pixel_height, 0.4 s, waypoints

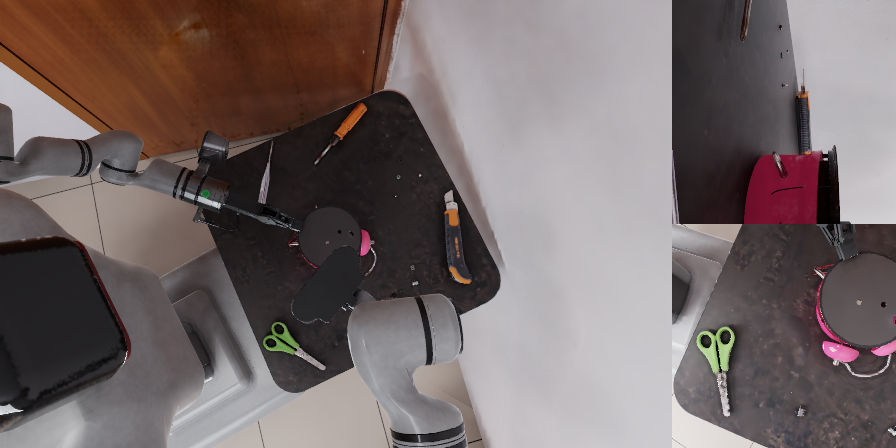R 59 725 -18, -1 100 1, 67 0 74, 22. L -77 846 151, 92 24 -31, 23 -97 -7, 2. Camera 922, -1 98 18, 100 1 0

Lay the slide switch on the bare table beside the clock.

R379321198500499500499 L296227071500500500498
